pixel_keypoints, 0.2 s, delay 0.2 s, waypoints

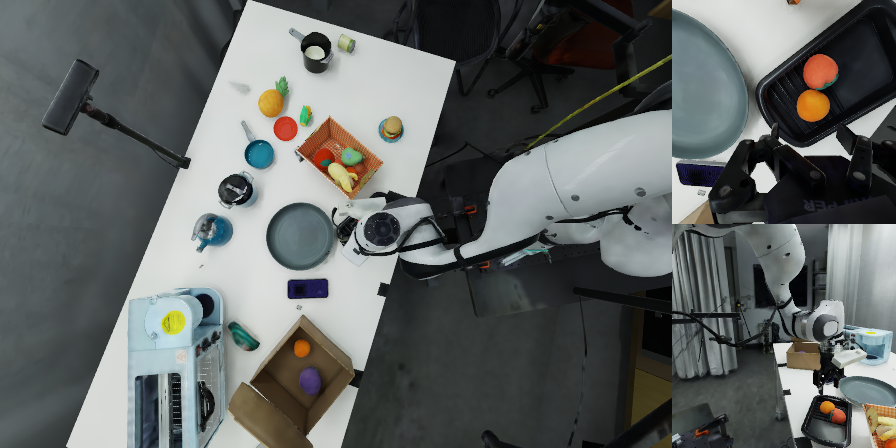R 87 48 797, -1 11 99, 99 -10 2, 79. Camera 886, 0 -10 -99

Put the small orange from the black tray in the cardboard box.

R535512499514519500545514498
